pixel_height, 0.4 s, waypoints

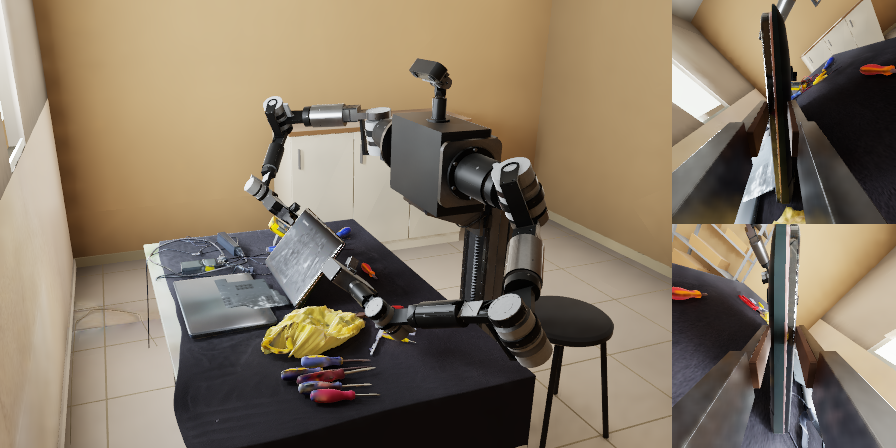R -135 703 1923, 36 0 -93, -71 -65 -27, 21. L -10 701 1598, -36 1 93, 71 65 27, 17. Camera 837, 0 34 94, 100 0 0

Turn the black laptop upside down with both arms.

R296219154506501484479 L334257156506502484483
